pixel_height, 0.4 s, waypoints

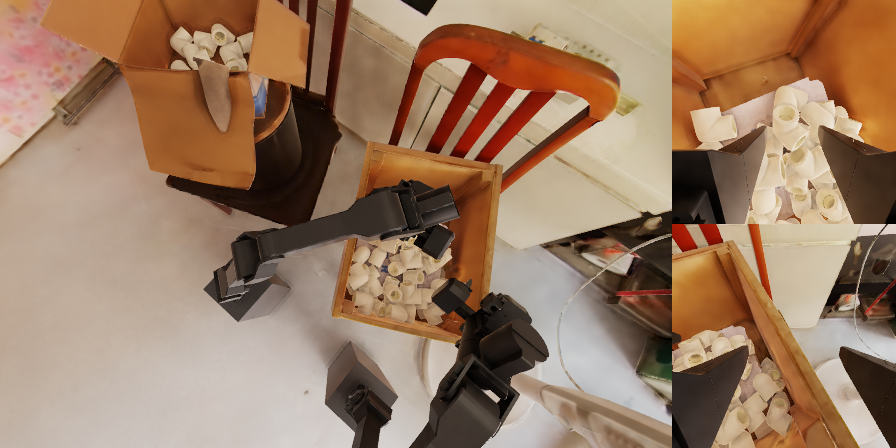R 297 619 1, 49 65 59, 76 1 -65, 85. L 174 681 162, 40 90 17, 79 -24 -57, 47. Camera 911, 0 97 24, 100 0 0

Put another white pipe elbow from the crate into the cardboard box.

R506339330500519500500 L412231236514481506504
